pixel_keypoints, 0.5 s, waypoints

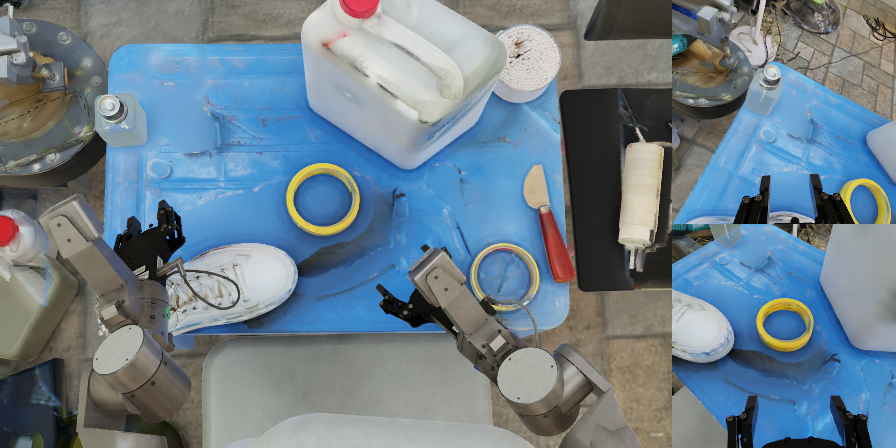R 91 62 1168, -49 -44 75, 75 -65 11, 69. L -223 -6 1101, -10 -61 79, 87 -44 -22, 37. Camera 1271, 0 -18 -98

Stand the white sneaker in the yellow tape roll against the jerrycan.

R640677497554638495607565496 L315600504328492508301535509
